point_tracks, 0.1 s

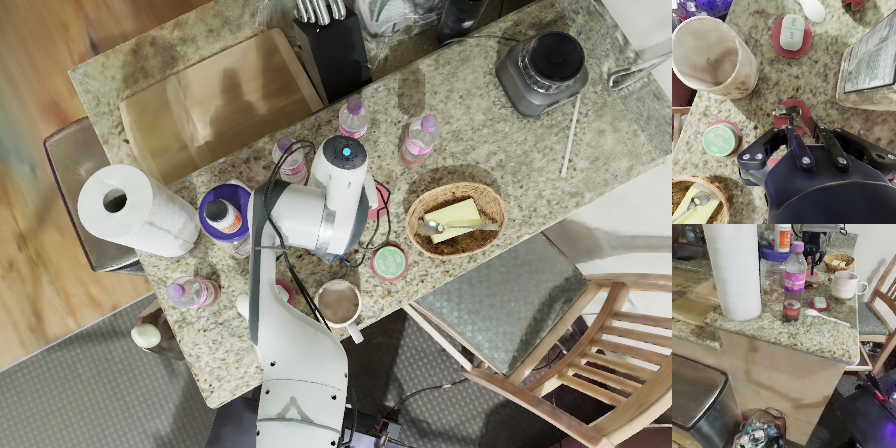R -39 14 1032, -15 37 92, -79 -60 11, 30. Camera 1079, 0 -16 -99
0: (325.2, 208.5, 0.921)
1: (326.9, 237.2, 1.029)
2: (308.9, 223.5, 1.034)

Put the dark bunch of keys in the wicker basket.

0: (323.5, 211.5, 0.935)
1: (325.2, 239.7, 1.042)
2: (307.5, 225.8, 1.048)
